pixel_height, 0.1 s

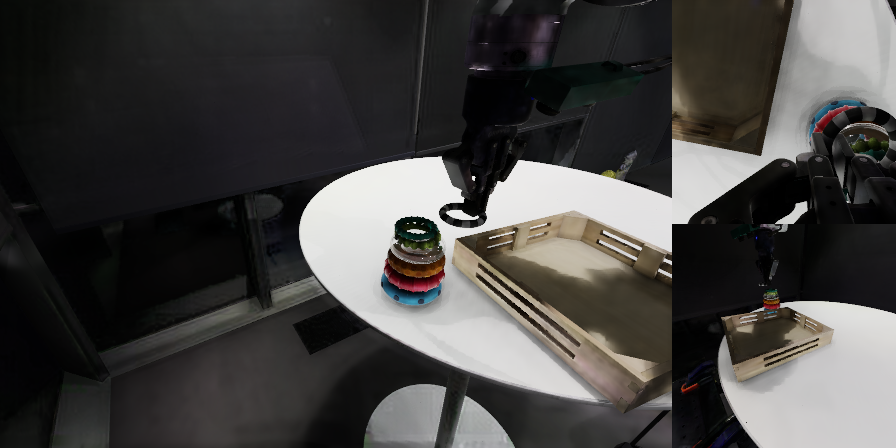R 183 198 400, -1 100 2, -86 0 -50, 11. Camera 360, -2 48 88, 100 4 0

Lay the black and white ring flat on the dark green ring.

R447199163498500499489
